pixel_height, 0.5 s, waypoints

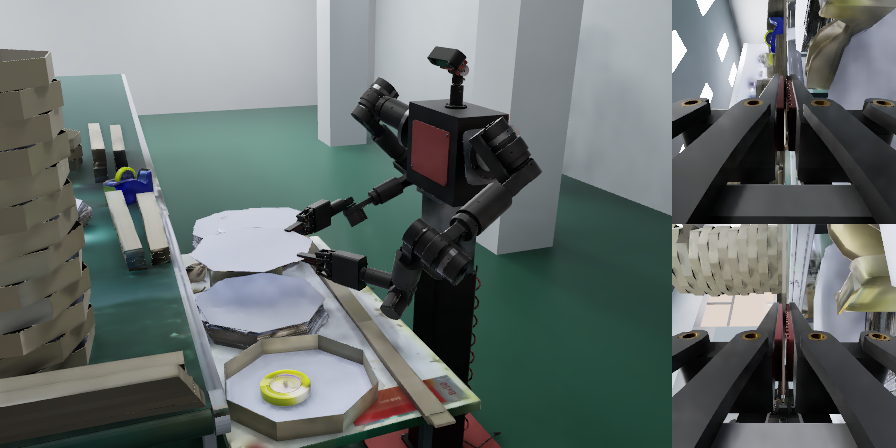R -155 737 1953, -55 1 -84, 1 100 0, 2. L -99 736 1729, -80 2 60, 2 100 0, 2. Camera 921, 0 34 94, 100 0 0

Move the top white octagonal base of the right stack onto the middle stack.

R293255146501493495498 L312285146501493495498
